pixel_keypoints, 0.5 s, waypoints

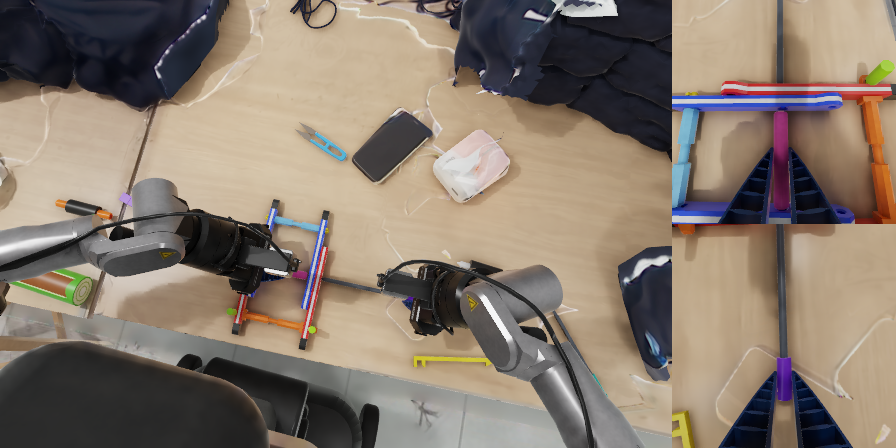R 135 135 885, -35 14 93, 21 -95 22, 14. L -102 87 898, 58 30 76, -20 95 -22, 14. Camera 911, 0 -22 -98

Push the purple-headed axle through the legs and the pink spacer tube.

R601607501566615503568599499 L399545500445577502447561498
